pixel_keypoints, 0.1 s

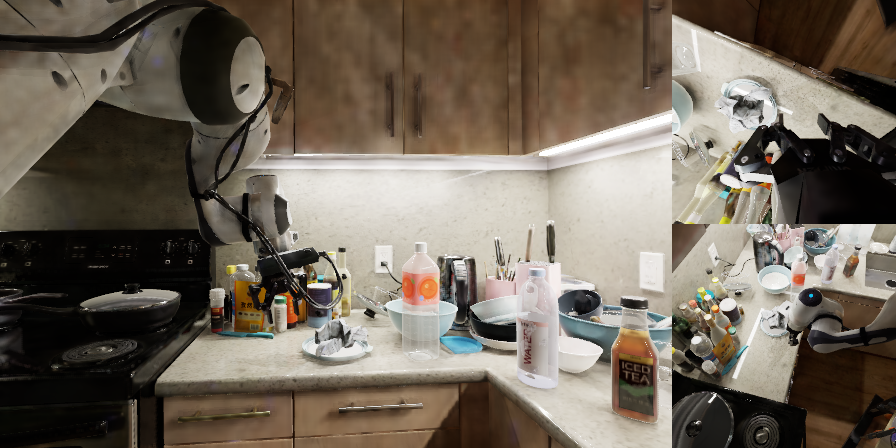R -130 227 853, 12 97 21, -88 20 -43, 64. Camera 360, -1 -100 0

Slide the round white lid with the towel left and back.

R438559488467617495425638486
